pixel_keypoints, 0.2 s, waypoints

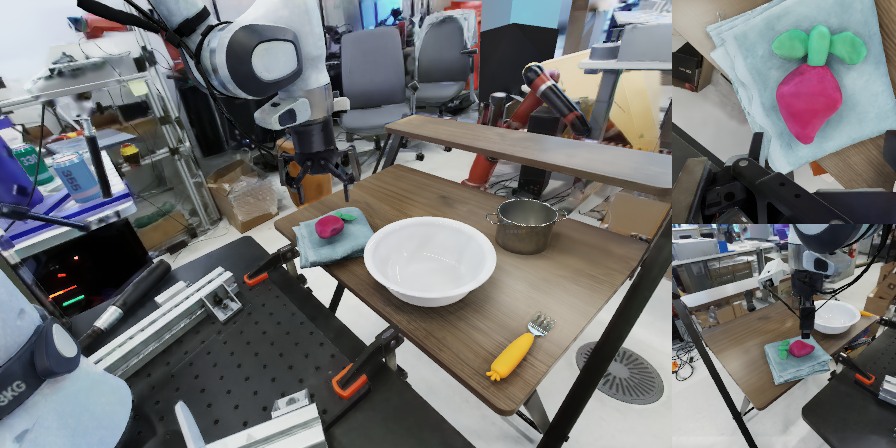R -23 -45 648, 14 83 55, 98 -5 -18, 86. Camera 420, -15 -83 -53

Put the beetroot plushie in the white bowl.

R478381519462469517516465512
